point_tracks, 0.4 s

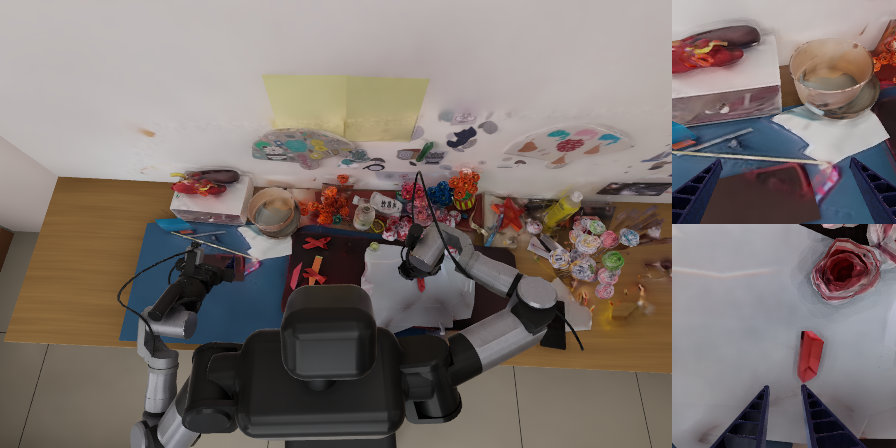R 257 171 1252, 1 35 93, 99 -15 4, 27. L -360 92 1178, 18 -56 81, 98 20 -8, 103. Camera 1308, -2 -35 -94
0: (423.3, 268.1, 1.140)
1: (408.8, 278.6, 1.251)
2: (423.2, 276.2, 1.253)
10: (198.1, 281.4, 1.082)
11: (236.2, 258.6, 1.173)
12: (197.4, 250.1, 1.183)

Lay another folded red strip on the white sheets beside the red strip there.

0: (398.0, 261.3, 1.169)
1: (383.6, 272.8, 1.277)
2: (396.9, 269.4, 1.284)
